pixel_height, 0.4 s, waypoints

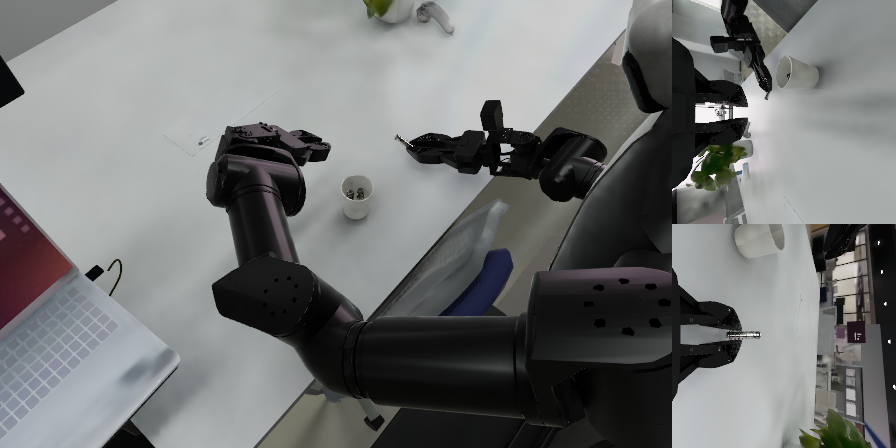R 178 902 780, -83 36 42, 45 0 89, 14. L -26 771 673, 51 59 62, -77 0 64, 16. Camera 936, 0 85 53, 100 0 0

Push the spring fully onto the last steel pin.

R408153027480523469486 L322144165500500500499
